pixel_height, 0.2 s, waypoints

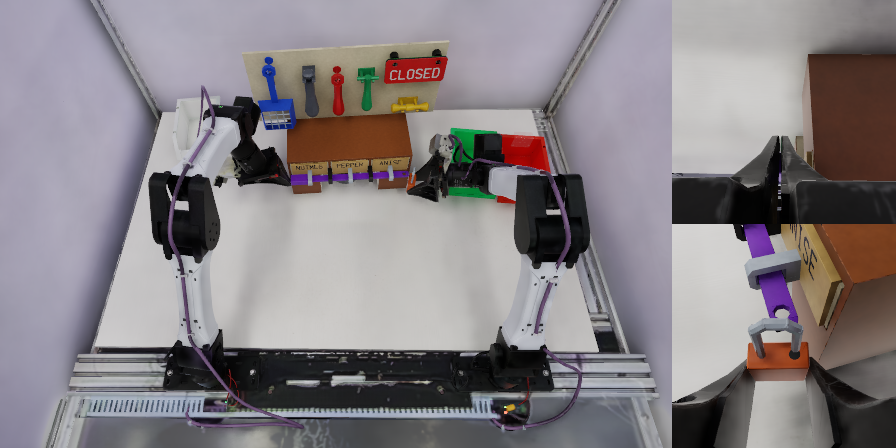R 167 886 606, -94 27 22, 22 0 97, 38. L -150 862 601, 26 97 1, -6 1 100, 0. Camera 957, -2 87 49, 100 3 0

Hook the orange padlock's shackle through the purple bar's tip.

R410184072500500500485 L284182094499500500500
